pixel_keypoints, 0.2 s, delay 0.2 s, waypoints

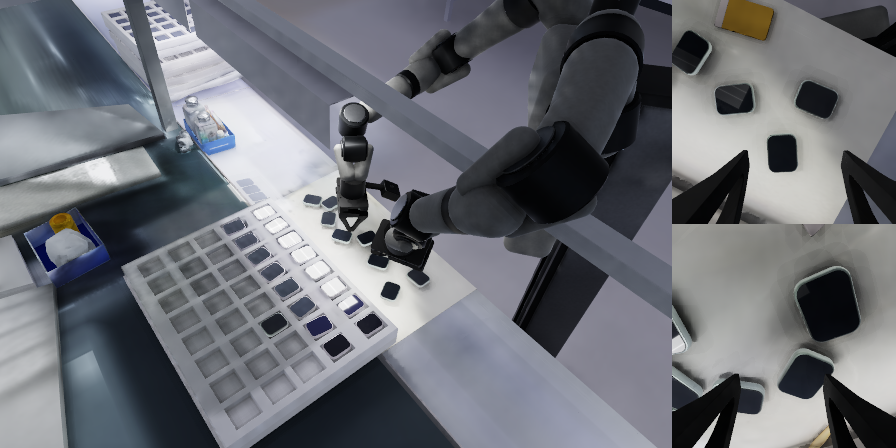R 33 -12 1154, -4 70 72, 8 72 -69, 55. L 140 66 983, 19 36 91, 89 33 -32, 62. Camera 846, 0 -70 -71

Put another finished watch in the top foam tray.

R505429513503470510504499514 L573520542597564531561537539
